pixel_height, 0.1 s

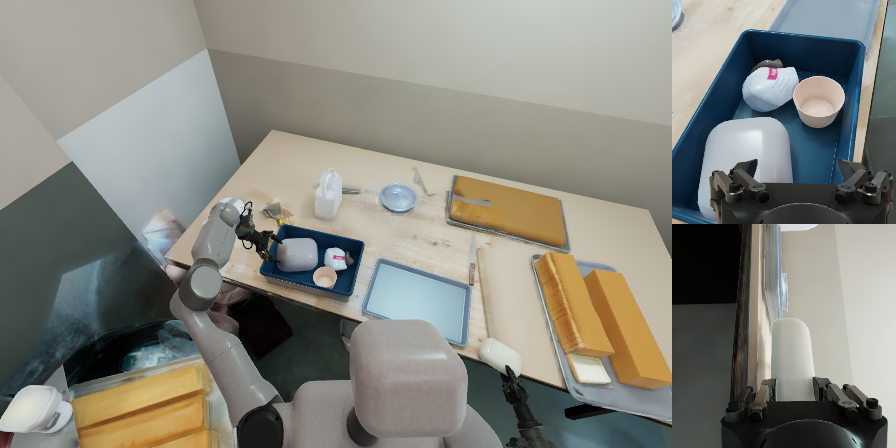R 646 1172 295, -8 1 100, 0 -100 1, 38. L -213 1016 692, 60 80 4, 0 5 -100, 89. Camera 1213, 1 77 64, 100 -2 0

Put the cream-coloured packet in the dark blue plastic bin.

R504359087499498503462 L280252197500500500500
